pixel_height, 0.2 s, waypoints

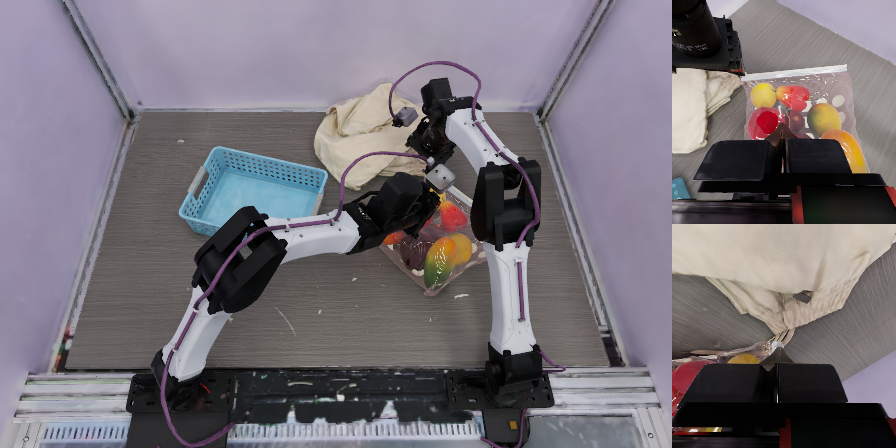R 241 892 704, -8 94 32, 70 -18 69, 0. L 199 839 533, 70 46 55, 61 1 -79, 0. Camera 943, 0 86 52, 100 0 0

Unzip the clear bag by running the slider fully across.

R442176045497501499500 L425216098497502503500
